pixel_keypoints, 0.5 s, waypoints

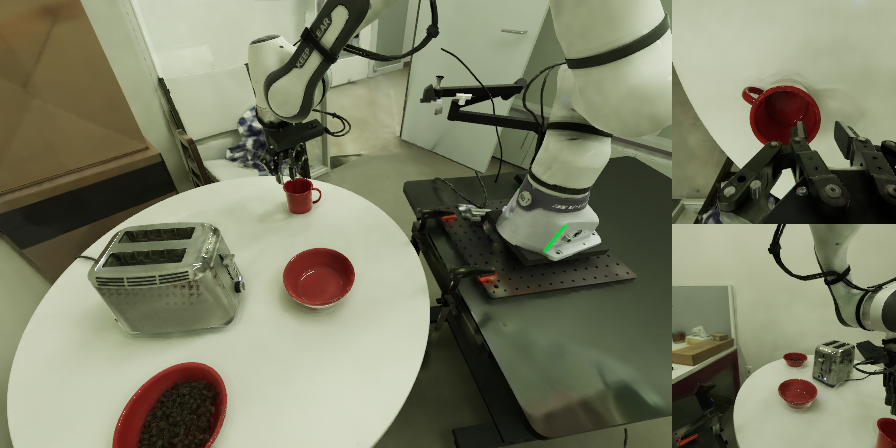R -142 -131 836, 2 74 67, -79 43 -45, 35. Camera 584, 0 -75 -66

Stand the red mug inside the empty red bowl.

R446403553454454539449457558
